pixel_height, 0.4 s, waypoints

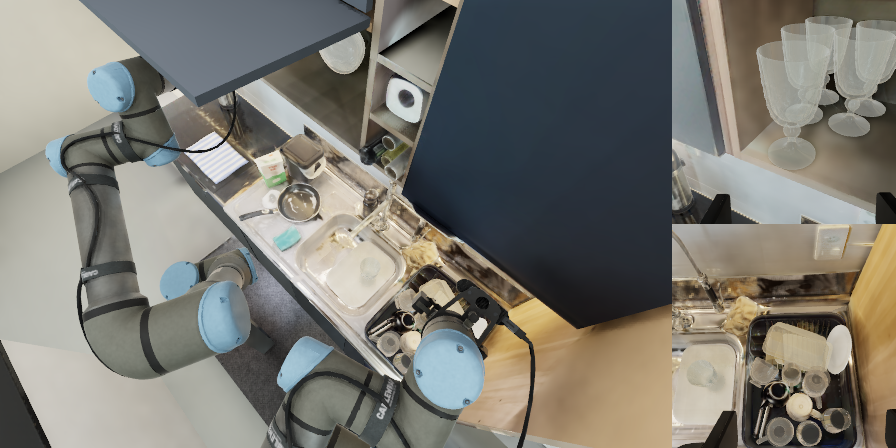R 229 661 136, 35 86 36, 70 1 -71, 88. L -318 507 748, 28 37 89, 95 0 -30, 87. Camera 1300, 0 88 47, 100 0 0

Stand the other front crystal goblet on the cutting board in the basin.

L234023793489500503501
